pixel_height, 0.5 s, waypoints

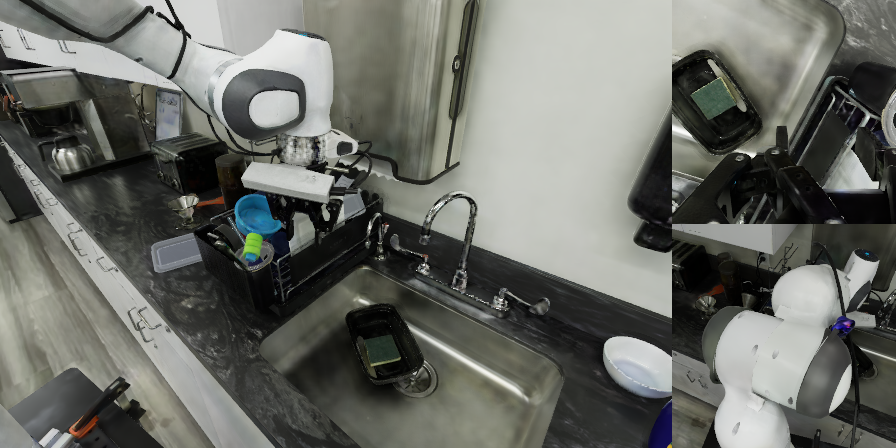R -70 350 538, -7 100 6, -95 -9 30, 54. Camera 597, -1 51 86, 100 2 0

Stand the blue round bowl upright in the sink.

R251214272505462505501
